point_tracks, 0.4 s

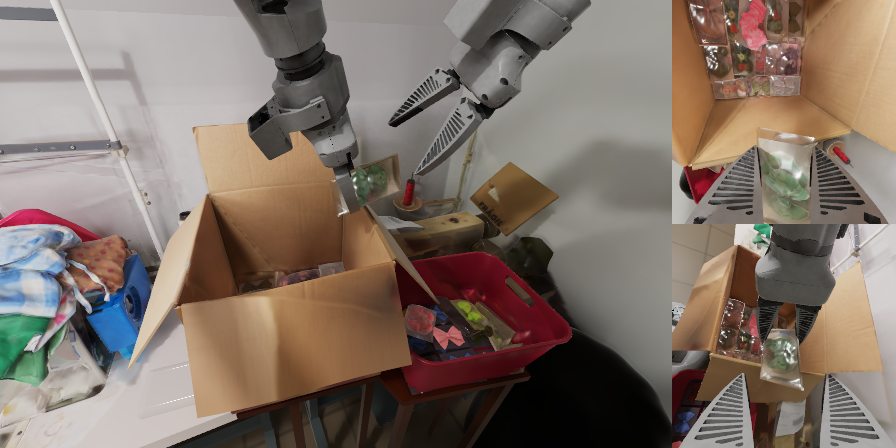R 121 -133 448, -51 51 69, -29 -86 42, 99. L 22 -61 508, 25 50 83, -25 -79 56, 68. Base. Camera 662, 1 -85 -53
0: (471.4, 79.9, 0.365)
1: (424.6, 171.6, 0.423)
2: (395.4, 118.8, 0.473)
10: (330.4, 143.8, 0.408)
11: (341.5, 175.4, 0.532)
12: (354.4, 209.4, 0.483)
base: (0.000, 0.000, 0.000)

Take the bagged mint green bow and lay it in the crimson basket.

0: (471.4, 79.8, 0.365)
1: (424.9, 171.9, 0.423)
2: (395.3, 118.5, 0.473)
10: (329.9, 143.1, 0.409)
11: (341.2, 175.4, 0.532)
12: (353.5, 207.9, 0.485)
base: (0.000, 0.000, 0.001)
